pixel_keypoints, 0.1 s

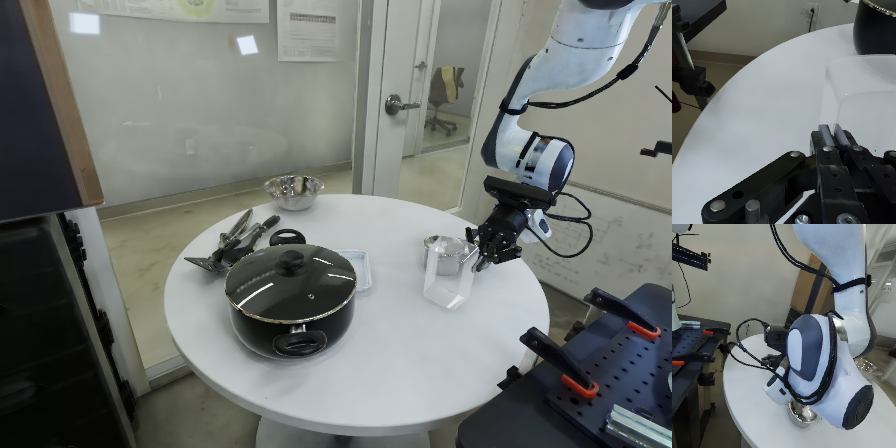R 286 88 756, -66 64 -39, -70 -35 62, 3. Camera 515, 3 -89 -45

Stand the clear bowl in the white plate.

R661479463636544473629539467
